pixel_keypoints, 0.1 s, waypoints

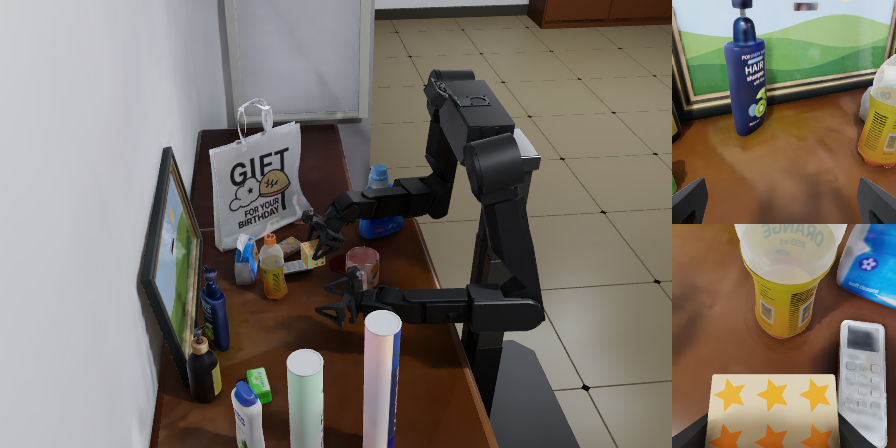R -67 77 1982, -59 76 25, -39 -55 74, 54. L -30 190 1748, -95 -3 30, 27 -57 78, 80. Camera 1312, 0 -83 -56

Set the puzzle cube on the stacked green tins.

R499500475479557476472548460 L540614503502587507489626504
